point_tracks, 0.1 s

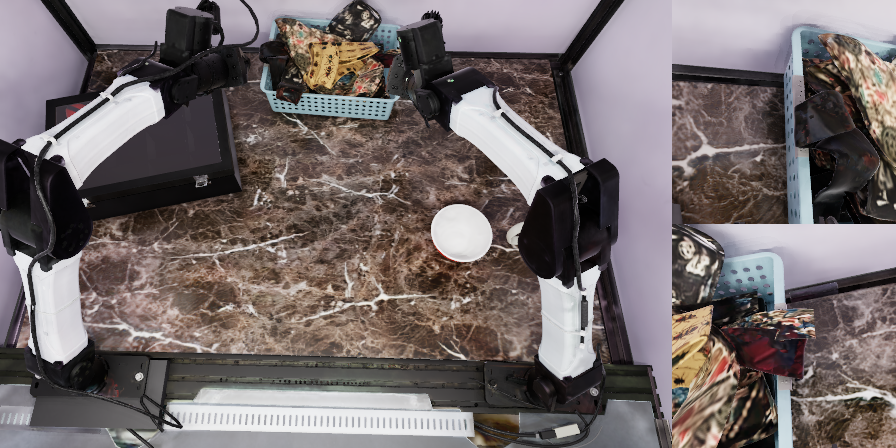R 143 -295 829, -2 -48 88, 98 18 12, 36. L -194 -315 841, 27 -44 86, 95 -3 -31, 31. Camera 824, 0 -36 -93
0: (421.4, 84.0, 0.723)
1: (395.7, 69.3, 0.825)
2: (423.0, 75.8, 0.832)
10: (205.4, 72.5, 0.738)
11: (249.1, 62.5, 0.833)
12: (226.5, 66.2, 0.848)

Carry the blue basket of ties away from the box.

0: (418.1, 83.4, 0.751)
1: (391.1, 74.7, 0.857)
2: (418.0, 79.9, 0.864)
10: (217.4, 71.8, 0.770)
11: (258.6, 65.7, 0.868)
12: (236.7, 69.4, 0.883)
